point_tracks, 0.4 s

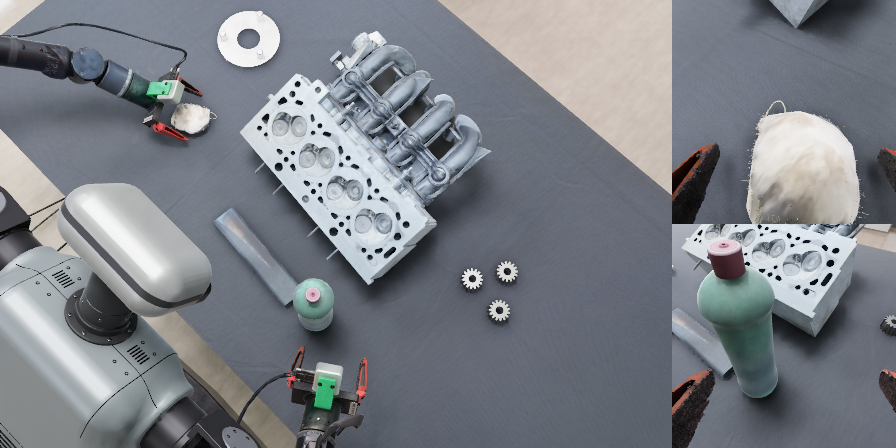R -8 232 1205, 18 -73 66, 98 20 -5, 94. L -309 -229 1506, 76 34 55, -24 94 -25, 94. Camera 1424, 1 -26 -96
0: (317.6, 427.4, 1.126)
1: (298.4, 355.0, 1.208)
2: (364.8, 368.9, 1.202)
10: (137.2, 89.8, 1.440)
11: (181.2, 140.0, 1.492)
12: (197.1, 91.2, 1.521)

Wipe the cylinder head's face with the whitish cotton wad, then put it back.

0: (317.6, 427.4, 1.126)
1: (298.1, 354.9, 1.208)
2: (365.1, 368.9, 1.202)
10: (139.2, 92.7, 1.452)
11: (182.8, 142.5, 1.502)
12: (198.6, 94.0, 1.532)
